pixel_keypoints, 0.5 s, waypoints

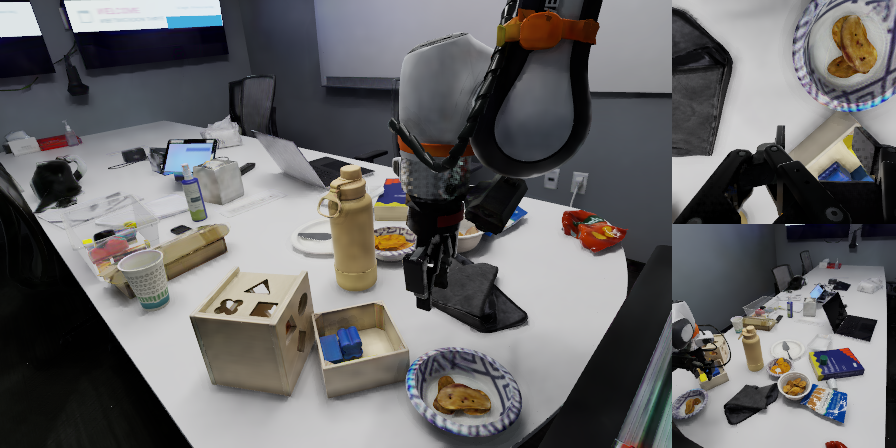R 146 105 573, 10 91 41, -58 39 -72, 60. Camera 484, -10 -90 -43

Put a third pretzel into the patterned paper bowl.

R602490490612578494589621489
